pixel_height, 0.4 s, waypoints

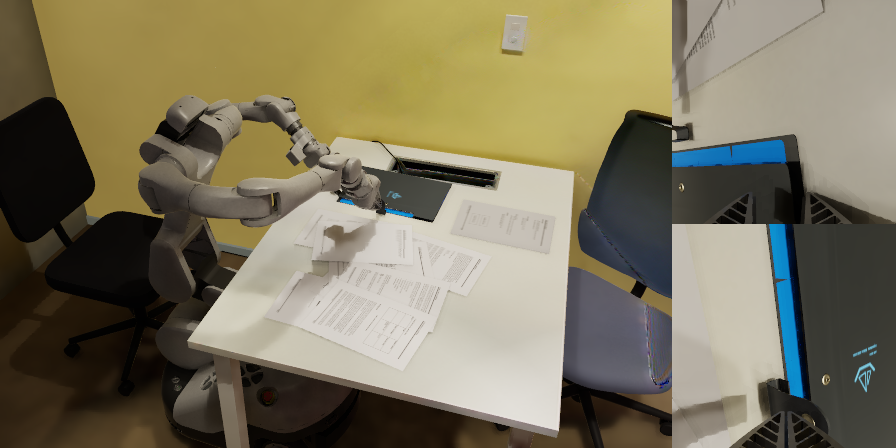R 132 1122 1744, 35 74 57, 38 -67 64, 0. L 14 1150 1893, 61 66 -44, -55 75 37, 25. Camera 1175, 0 56 83, 100 0 0

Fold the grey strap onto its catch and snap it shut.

R378205053500500500500 L339189024501500500501
